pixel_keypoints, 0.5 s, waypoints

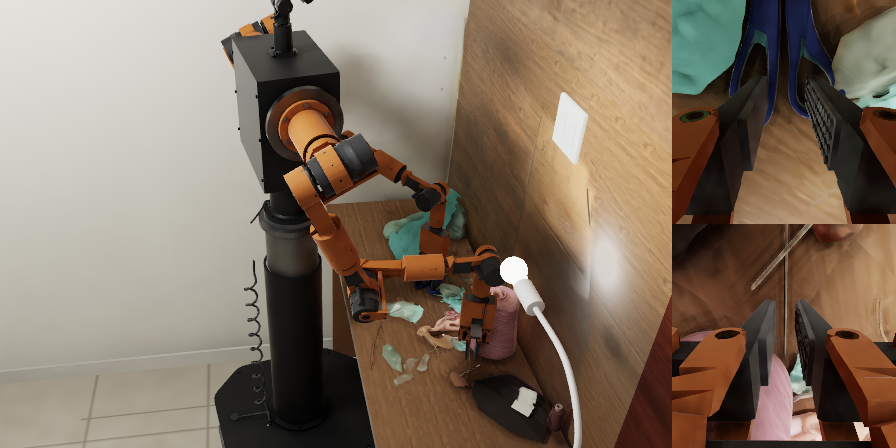R 358 342 1833, 0 83 56, -99 -10 14, 13. L 285 174 2105, -1 83 56, 74 38 -55, 25. Base. Camera 1359, 0 -83 -56

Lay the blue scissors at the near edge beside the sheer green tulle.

R638650506641701506625698506 L597541505600594504586582506 B500500500
